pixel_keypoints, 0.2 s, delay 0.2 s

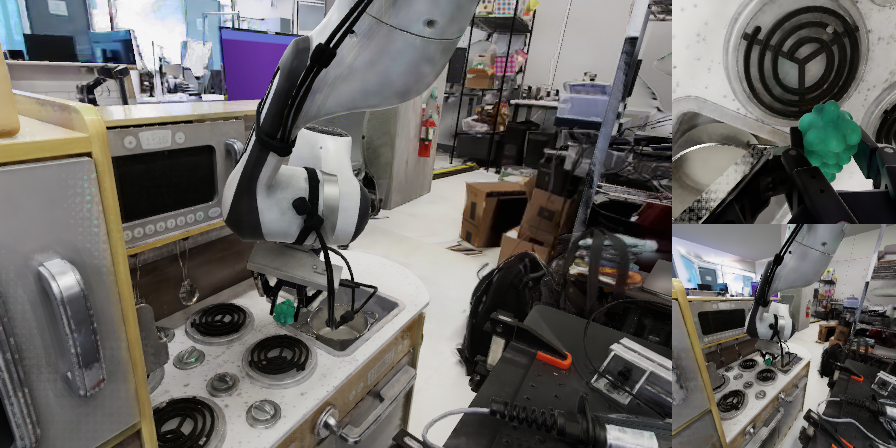R -92 158 729, -23 84 49, -97 -26 -1, 41. Camera 492, 4 -93 -36

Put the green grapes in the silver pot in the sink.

R491531562485612553475611548
